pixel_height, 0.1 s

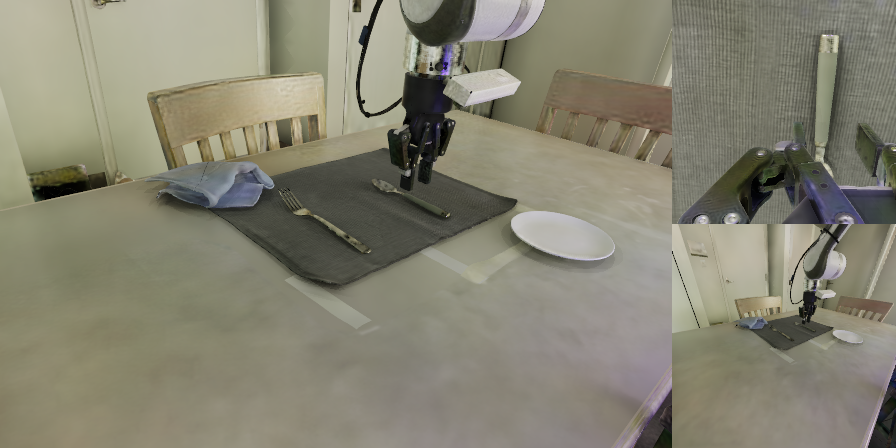R 143 284 682, 0 100 0, -73 0 -68, 43. Camera 330, 2 48 88, 100 -5 0

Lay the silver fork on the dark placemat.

R414186035500500500501
